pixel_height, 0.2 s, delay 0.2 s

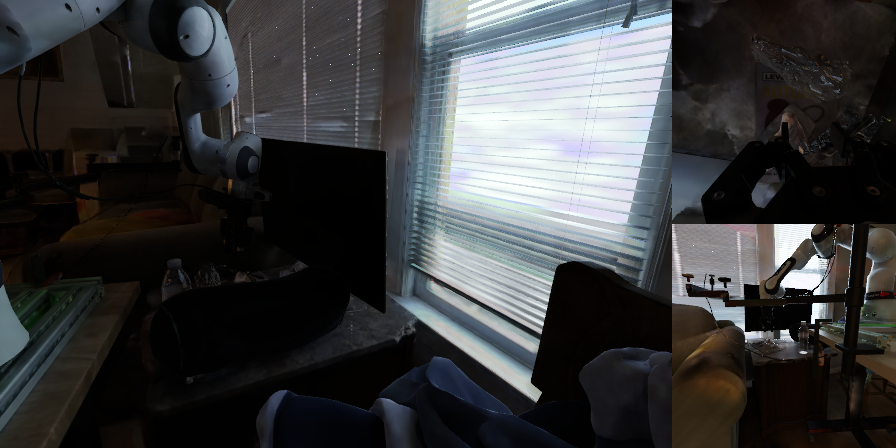R -304 360 985, -18 98 -10, -73 -6 69, 52. Camera 490, 0 26 96, 100 -1 0

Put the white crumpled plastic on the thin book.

R220240179499501500501
